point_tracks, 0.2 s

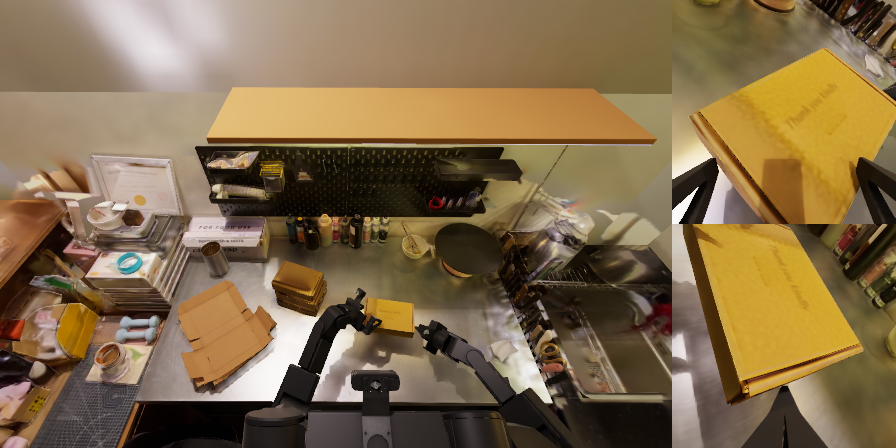R 299 385 1140, -54 -12 83, 50 -84 21, 0. L 128 339 1158, 77 13 62, 56 32 -76, 99. Camera 1235, 0 -68 -73
0: (444.4, 342.6, 1.040)
1: (416.0, 330.9, 1.138)
2: (418.5, 326.0, 1.142)
10: (346.2, 316.3, 1.083)
11: (381.0, 323.6, 1.113)
12: (360.3, 306.2, 1.204)

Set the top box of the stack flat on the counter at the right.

0: (453.9, 348.9, 1.034)
1: (424.5, 336.8, 1.132)
2: (426.9, 331.9, 1.136)
10: (356.4, 322.6, 1.075)
11: (391.5, 331.2, 1.099)
12: (371.2, 312.3, 1.192)
